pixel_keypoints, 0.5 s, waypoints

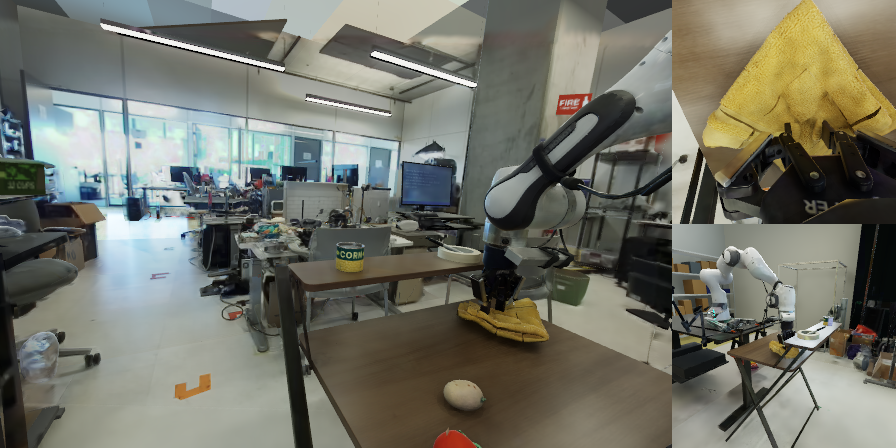R 384 212 666, -6 98 17, -96 -1 -28, 41. Camera 329, 6 -99 -16

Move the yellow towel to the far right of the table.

R666566487662636477655637494
